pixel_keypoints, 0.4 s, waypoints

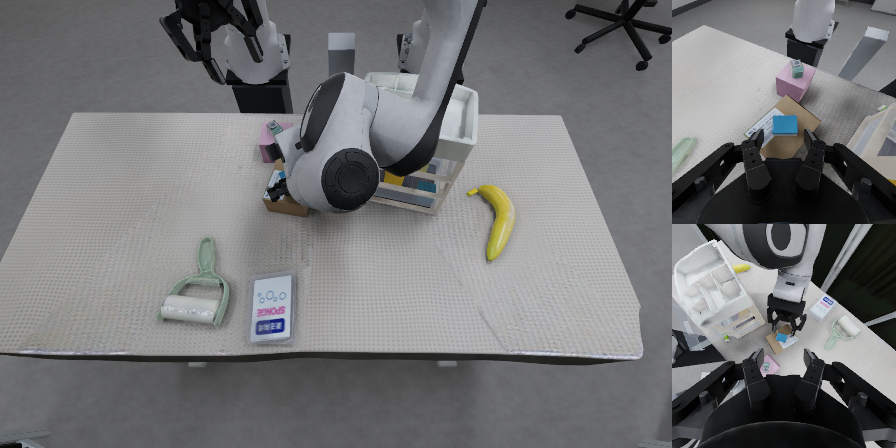R -153 -247 512, 29 67 68, -71 63 -32, 62. L -86 -90 684, -32 -12 94, 86 -45 23, 62. Camera 659, 0 -45 -89

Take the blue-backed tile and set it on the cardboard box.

R357133500424243501379282498 L478417371482407395443435392
